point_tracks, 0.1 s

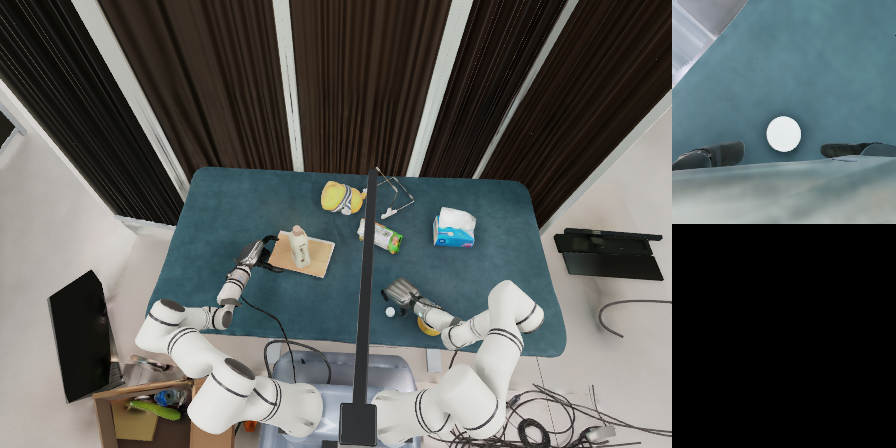R 193 277 1286, -25 68 69, -60 -67 44, 55, tips -19 83 135, -29 129 147, -30 75 86, -44 81 72, -61 76 63. L -192 106 1288, 89 3 45, -22 -85 48, 102, tips 10 62 149, 17 155 151, 27 75 91, 37 80 75, 56 79 69. Camera 1271, 0 -55 -84
0: (407.0, 286.4, 1.203)
1: (401.2, 315.2, 1.270)
2: (386.2, 298.2, 1.302)
3: (-0.019, 0.083, 0.135)
4: (-0.029, 0.129, 0.147)
5: (-0.030, 0.075, 0.086)
6: (-0.044, 0.081, 0.072)
7: (-0.061, 0.076, 0.063)
10: (243.0, 256.1, 1.234)
11: (276.1, 240.0, 1.318)
12: (281.5, 272.2, 1.259)
13: (0.010, 0.062, 0.149)
14: (0.017, 0.155, 0.151)
15: (0.027, 0.075, 0.091)
16: (0.037, 0.080, 0.075)
17: (0.056, 0.079, 0.069)

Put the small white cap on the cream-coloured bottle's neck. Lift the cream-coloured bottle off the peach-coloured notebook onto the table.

0: (407.0, 286.4, 1.203)
1: (400.8, 314.8, 1.270)
2: (386.5, 298.6, 1.302)
10: (244.3, 254.1, 1.236)
11: (276.8, 237.3, 1.321)
12: (283.4, 268.8, 1.260)
